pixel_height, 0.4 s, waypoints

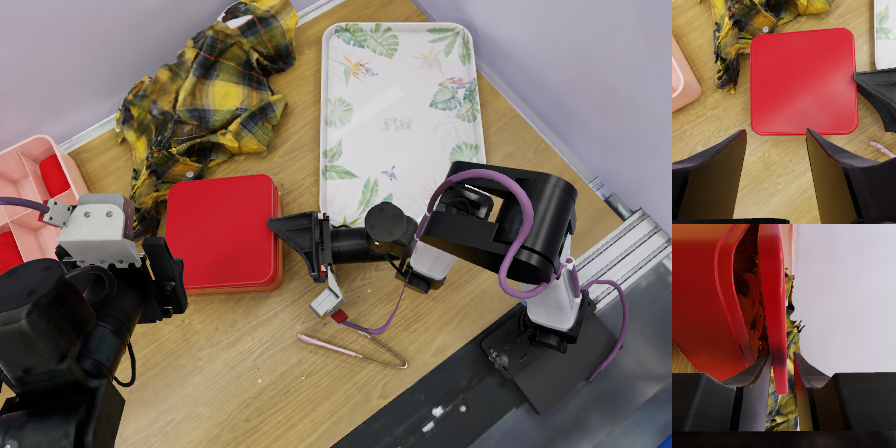R -101 665 195, -100 7 -6, -7 -100 -1, 21. L -232 528 111, -4 59 81, 100 0 5, 56. Camera 752, -1 96 29, 100 1 0

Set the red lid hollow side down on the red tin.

R292231082501500496501 L154264223500500500501
